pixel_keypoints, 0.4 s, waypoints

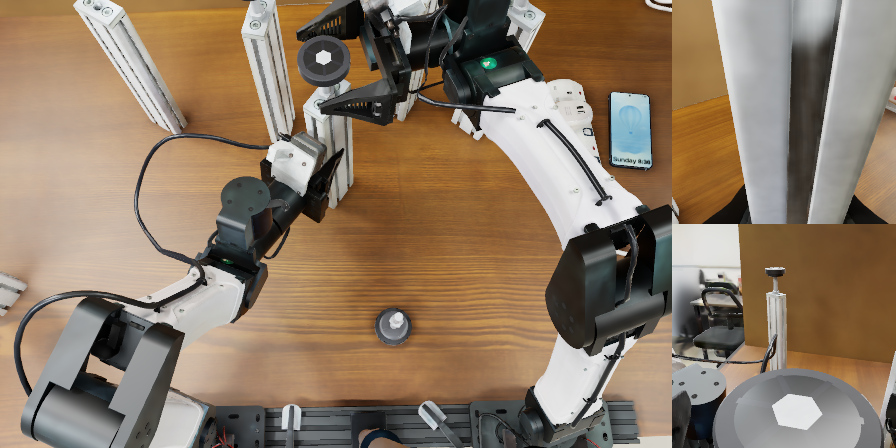R -21 -171 625, -96 27 -7, -27 -91 31, 94. L -10 -105 809, 57 -70 42, 82 53 -21, 30. Camera 911, -2 -31 -95

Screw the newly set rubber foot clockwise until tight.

R584231500489306512474236488 L443478499502401503484383498
